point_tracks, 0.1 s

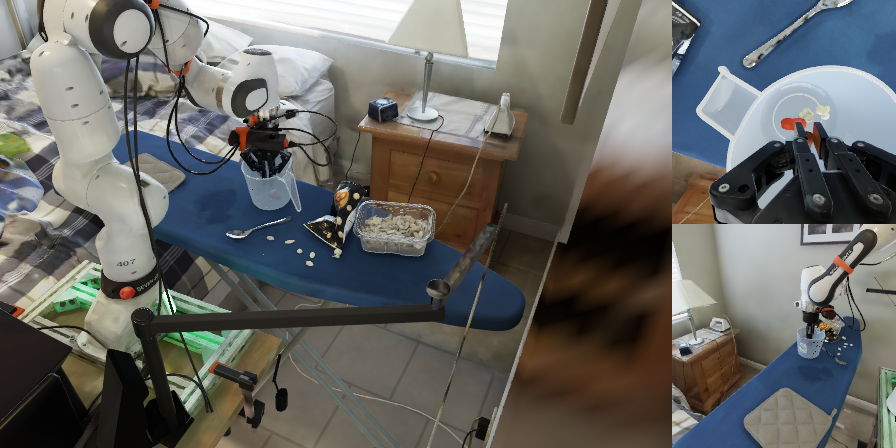R -178 -114 1549, 0 81 58, -99 -10 14, 14. Camera 914, 0 -79 -61
0: (264.9, 139.4, 1.479)
1: (274.6, 181.0, 1.546)
2: (261.8, 179.8, 1.551)

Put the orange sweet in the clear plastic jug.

0: (264.3, 141.8, 1.480)
1: (271.3, 182.5, 1.551)
2: (264.0, 181.7, 1.554)
